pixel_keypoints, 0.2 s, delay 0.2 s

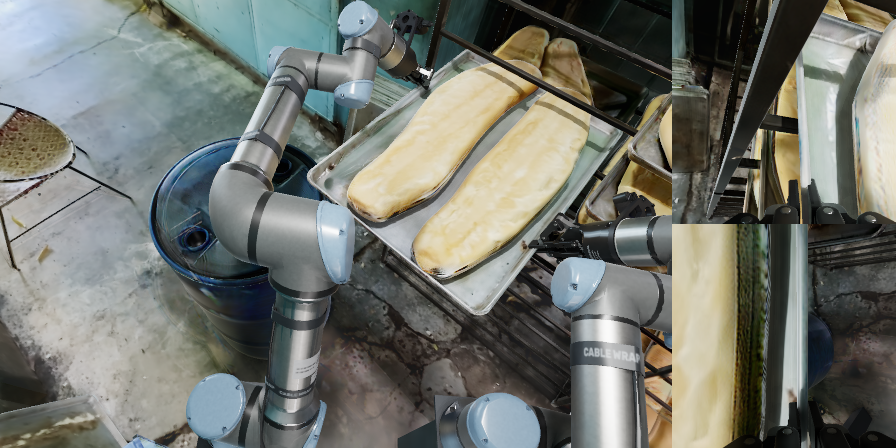R 396 44 801, -41 9 91, 59 78 19, 10. L 227 -360 1048, 61 14 78, 69 39 -61, 8. Camera 1063, 1 -52 -85

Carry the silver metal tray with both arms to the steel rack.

R761526504699523504704536502 L567260505593293506586290502
